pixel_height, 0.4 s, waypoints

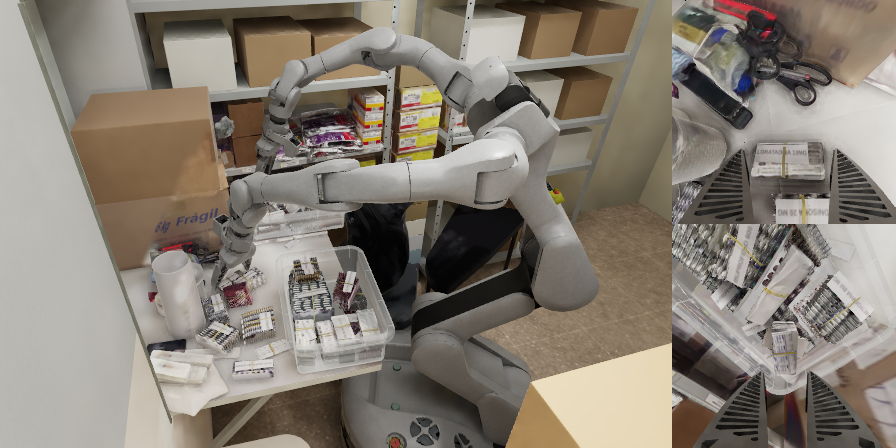R -261 756 1401, -32 94 14, -41 0 -91, 55. L -323 906 1041, -29 92 26, 67 0 74, 109. Camera 932, 0 56 83, 100 0 0

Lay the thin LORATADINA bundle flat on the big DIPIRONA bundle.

R262177176501500499501 L231278018500500499501
